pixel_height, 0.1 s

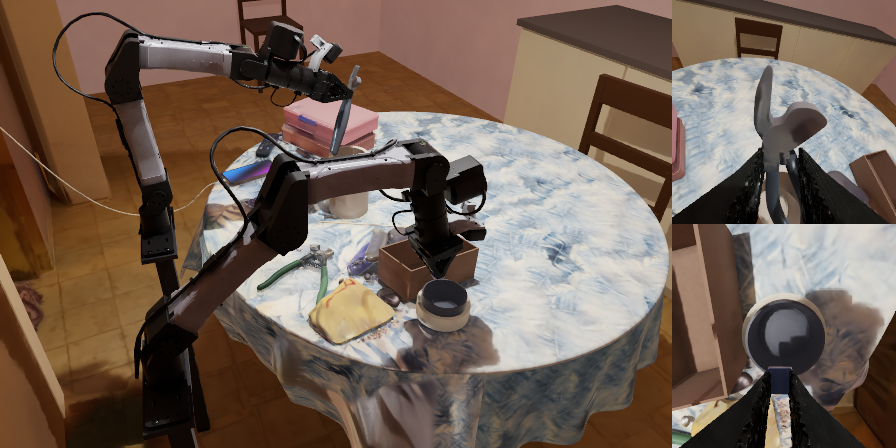R 194 659 792, 21 98 4, 40 -5 -92, 16. L 23 465 1204, 89 38 26, 34 -17 -92, 28. Camera 770, 0 57 82, 100 0 0

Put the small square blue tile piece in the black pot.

R452281086508509495484 L349074359525508482472
